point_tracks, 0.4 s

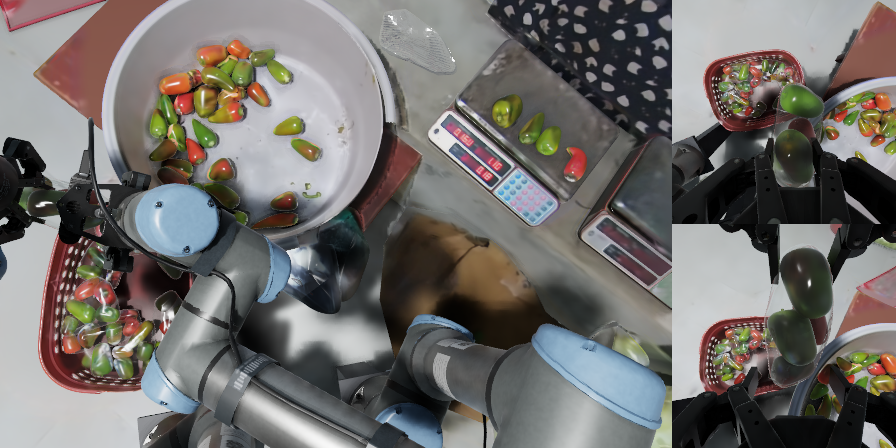R -345 -3 739, -60 1 80, 15 -98 12, 79. L -424 -29 676, -7 15 99, 20 -97 16, 42. Camera 1290, 9 -18 -98
0: (136.0, 221.5, 0.644)
1: (109.0, 253.6, 0.733)
2: (122.1, 191.7, 0.745)
10: (-16.2, 184.2, 0.557)
11: (45.9, 183.0, 0.681)
12: (32.7, 224.5, 0.671)

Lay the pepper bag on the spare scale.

0: (135.5, 220.8, 0.649)
1: (108.5, 253.1, 0.738)
2: (121.6, 192.0, 0.751)
10: (-16.3, 184.4, 0.557)
11: (41.6, 196.4, 0.677)
12: (37.0, 211.0, 0.674)
